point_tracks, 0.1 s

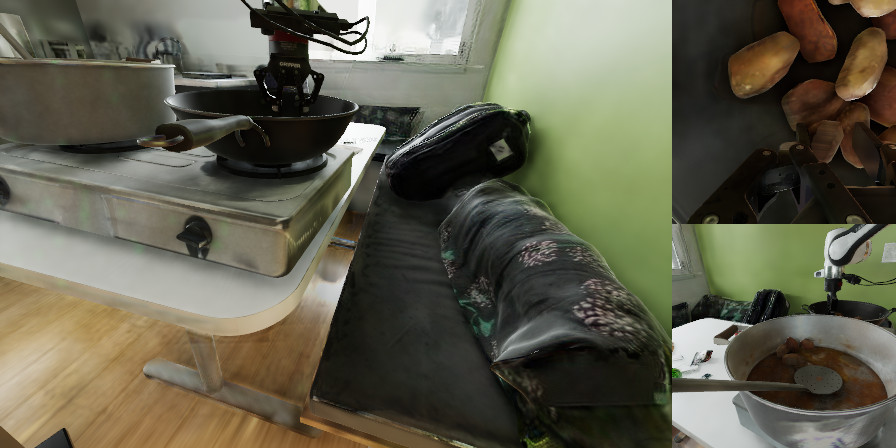R -96 -223 579, -5 87 48, -99 3 -15, 39. Camera 287, 5 -87 -50
0: (289.1, 53.2, 0.521)
1: (305.0, 120.0, 0.583)
2: (276.8, 119.1, 0.574)

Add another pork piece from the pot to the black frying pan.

0: (283.6, 21.3, 0.499)
1: (300.9, 94.2, 0.561)
2: (271.5, 93.0, 0.552)
